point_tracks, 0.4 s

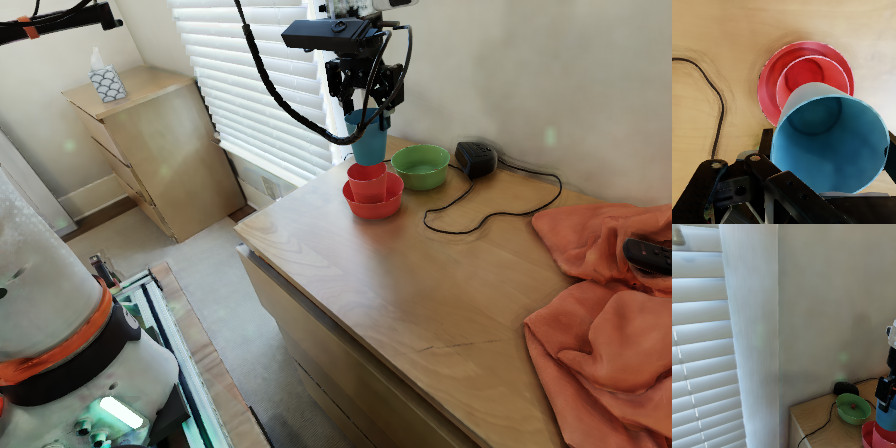R 54 -175 643, 14 78 61, -72 -34 61, 77. Camera 450, -17 -77 -62
0: (360.1, 49.5, 0.570)
1: (389.4, 128.3, 0.614)
2: (346.6, 118.5, 0.672)

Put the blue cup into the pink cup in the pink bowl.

0: (350.2, 51.9, 0.562)
1: (373.1, 128.2, 0.620)
2: (348.1, 122.6, 0.654)
